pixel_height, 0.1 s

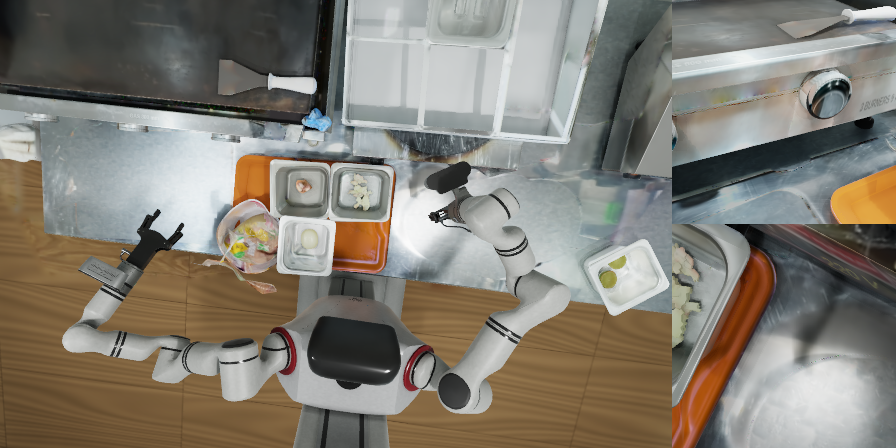R 219 1014 -158, -7 98 -16, 90 13 42, 46. L -496 956 -183, 40 58 71, 87 0 -49, 63. Camera 1169, -6 98 -19, 100 6 0

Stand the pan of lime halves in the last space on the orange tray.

R469218157497476500501 L168221213
